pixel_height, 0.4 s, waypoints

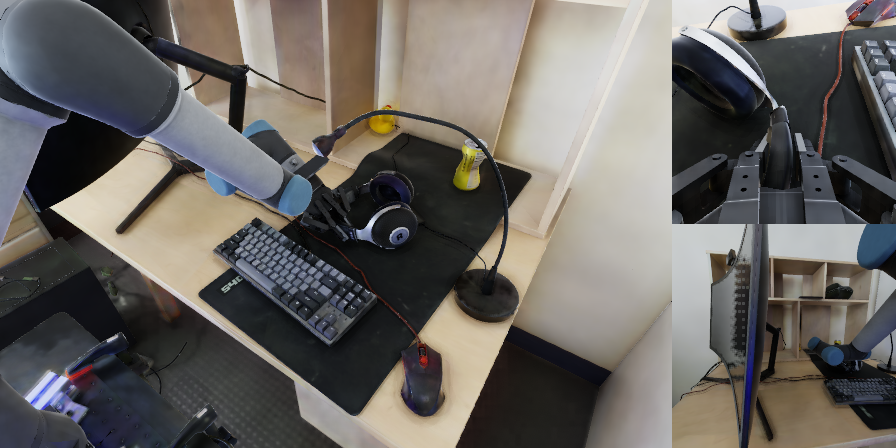R 0 595 660, 66 58 -48, -65 11 -76, 17. Camera 639, -2 66 75, 100 3 0

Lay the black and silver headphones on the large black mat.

R343229044500500500529
